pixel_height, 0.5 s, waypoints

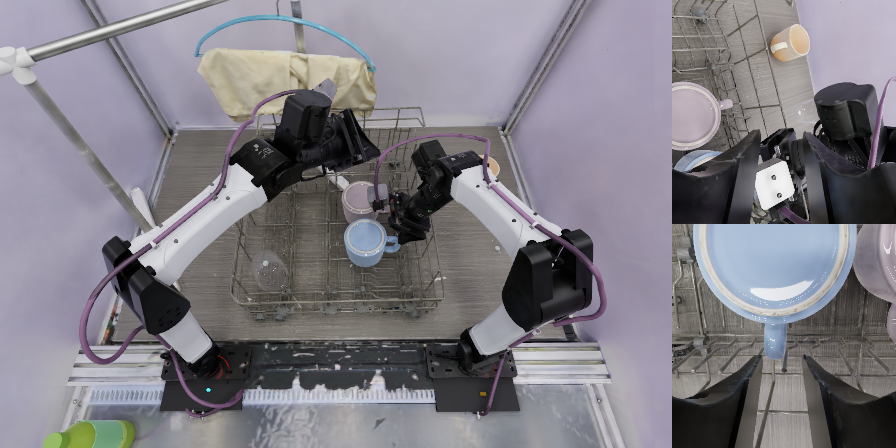R 144 721 385, -54 84 -6, 1 8 100, 35. L 55 527 467, 63 42 65, 69 -68 -23, 37. Camera 856, -1 87 50, 100 1 0

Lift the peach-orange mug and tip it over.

R446202218515566494501 L366153329500500500499
